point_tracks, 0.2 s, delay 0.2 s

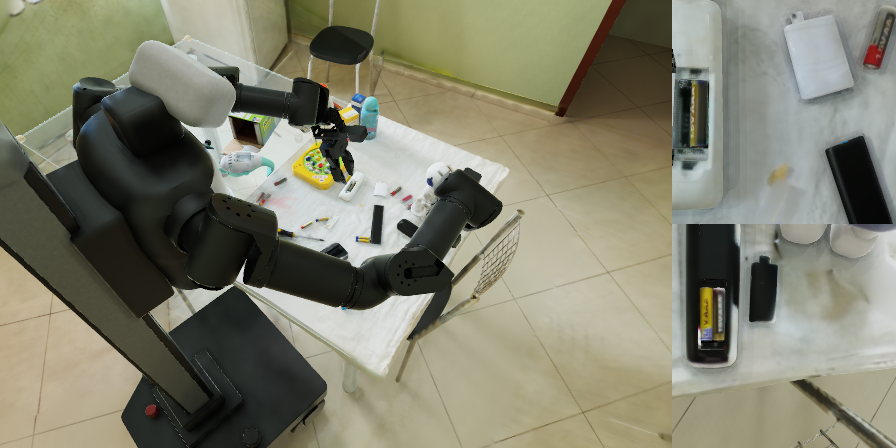R 301 42 1206, 18 37 91, 77 53 -36, 47. L 38 -154 1422, 32 67 66, -46 73 -51, 42. Camera 1090, 1 -60 -80
0: (443.4, 223.0, 1.097)
1: (431.2, 232.5, 1.218)
2: (451.2, 245.0, 1.194)
10: (335.8, 150.3, 1.342)
11: (343.1, 184.5, 1.406)
12: (351.3, 172.2, 1.438)

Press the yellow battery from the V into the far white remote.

0: (443.5, 222.9, 1.097)
1: (431.2, 232.3, 1.218)
2: (451.4, 245.0, 1.194)
10: (336.9, 151.5, 1.343)
11: (347.1, 181.4, 1.418)
12: (349.7, 177.5, 1.428)
